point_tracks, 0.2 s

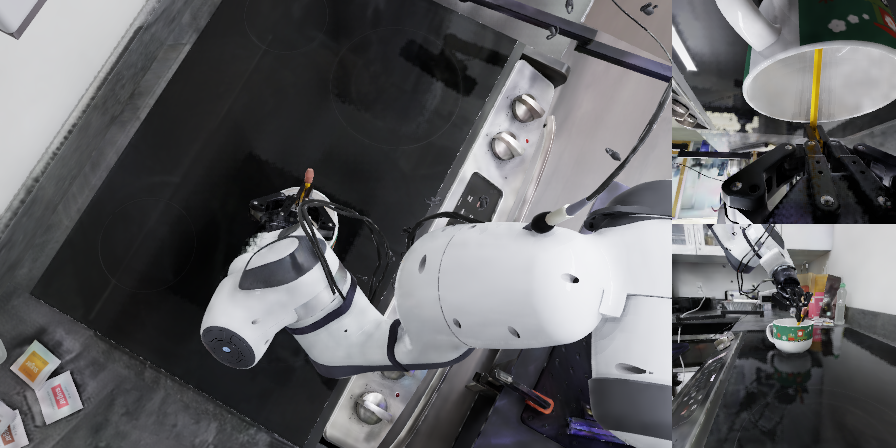R -47 -46 1087, 22 -54 81, -96 -28 8, 6. Camera 1152, 0 -26 -97
0: (282.8, 238.0, 0.990)
1: (313.3, 196.3, 1.086)
2: (296.9, 191.6, 1.088)

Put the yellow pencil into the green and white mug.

0: (282.7, 238.1, 0.990)
1: (312.7, 196.2, 1.086)
2: (297.3, 191.8, 1.088)
